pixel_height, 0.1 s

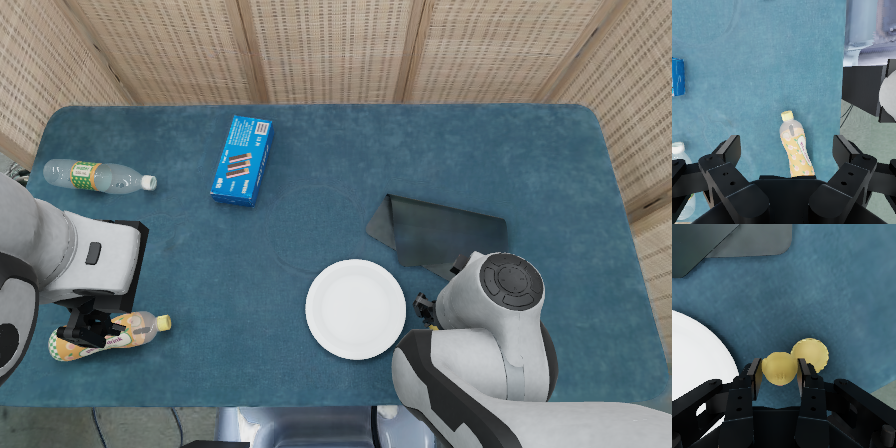R 193 773 88, 0 100 -4, 84 -2 -54, 32. L -281 547 107, -1 100 -1, -4 -1 -100, 85. Camera 847, 0 94 35, 100 0 0

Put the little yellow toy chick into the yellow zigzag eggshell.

R450332078504496500468
